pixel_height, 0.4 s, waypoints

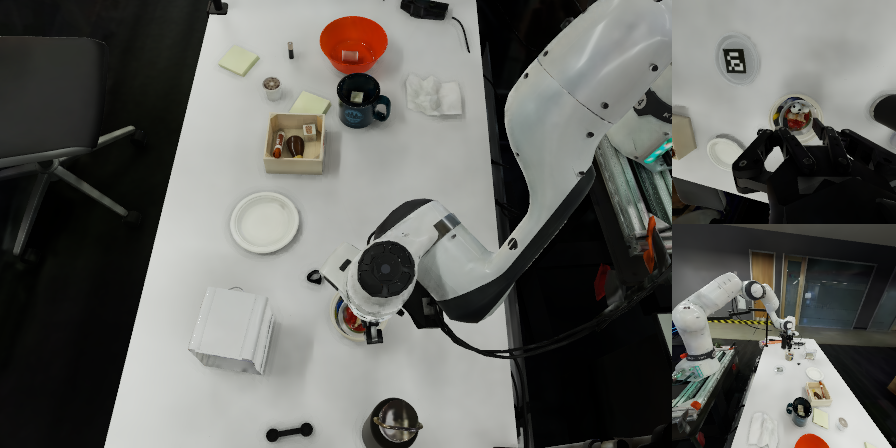R 57 905 280, -1 99 16, 10 16 -98, 48. Camera 1012, 0 89 45, 100 0 0

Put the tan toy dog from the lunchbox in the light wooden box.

R363313097506514500499
